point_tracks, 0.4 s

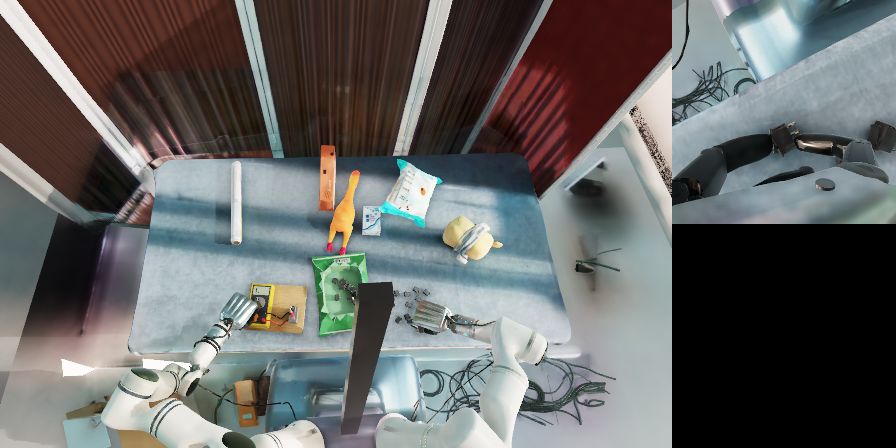R 275 336 1278, -8 62 78, -90 -37 20, 17, tips 5 98 109, -8 116 140, -16 79 91, -33 80 78, -49 78 65. L -263 298 1269, 29 44 85, 34 -88 34, 0, tips -14 100 106, 5 104 142, 11 79 90, 26 80 78, 42 87 67. Camera 1303, -1 -45 -89
0: (431.4, 312.1, 1.184)
1: (426.8, 331.1, 1.274)
2: (416.1, 326.2, 1.282)
3: (0.005, 0.098, 0.109)
4: (-0.008, 0.116, 0.140)
5: (-0.016, 0.079, 0.091)
6: (-0.033, 0.080, 0.078)
7: (-0.049, 0.078, 0.065)
10: (234.8, 307.4, 1.167)
11: (255.0, 314.3, 1.272)
12: (252.5, 320.3, 1.266)
13: (-0.014, 0.100, 0.106)
14: (0.005, 0.104, 0.142)
15: (0.011, 0.079, 0.090)
16: (0.026, 0.080, 0.078)
17: (0.042, 0.087, 0.067)

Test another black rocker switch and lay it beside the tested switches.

0: (431.6, 311.9, 1.182)
1: (429.4, 332.0, 1.271)
2: (413.9, 325.0, 1.282)
3: (0.004, 0.096, 0.113)
4: (-0.008, 0.120, 0.142)
13: (-0.013, 0.100, 0.107)
14: (0.005, 0.103, 0.142)
